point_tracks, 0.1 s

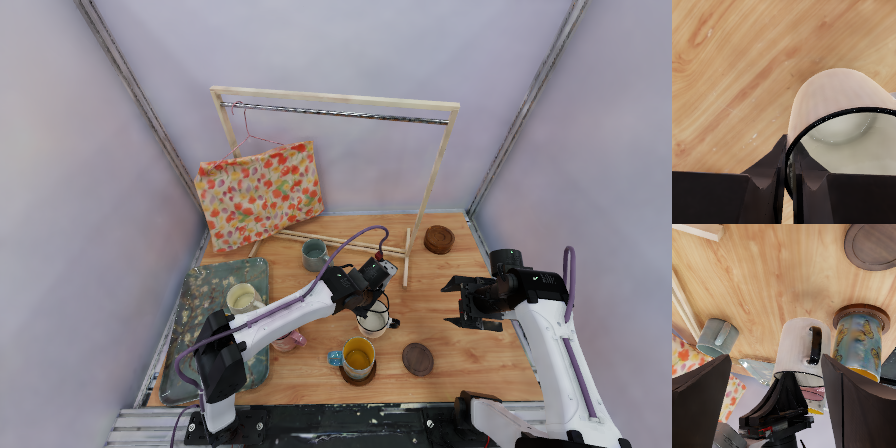R 290 205 675, -12 41 90, -8 90 -42, 69. L 75 231 753, 34 27 90, 71 55 -43, 6. Camera 873, -3 -66 -75
0: (478.1, 297.0, 0.566)
1: (447.7, 286.9, 0.693)
2: (451.1, 322.8, 0.656)
10: (350.0, 305.4, 0.644)
11: (365.6, 308.0, 0.747)
12: (358.8, 301.8, 0.758)

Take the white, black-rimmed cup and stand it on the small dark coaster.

0: (477.8, 303.8, 0.564)
1: (444.6, 294.5, 0.690)
2: (449.2, 331.3, 0.649)
10: (361.6, 306.5, 0.621)
11: (376.4, 303.5, 0.727)
12: (370.3, 299.2, 0.735)
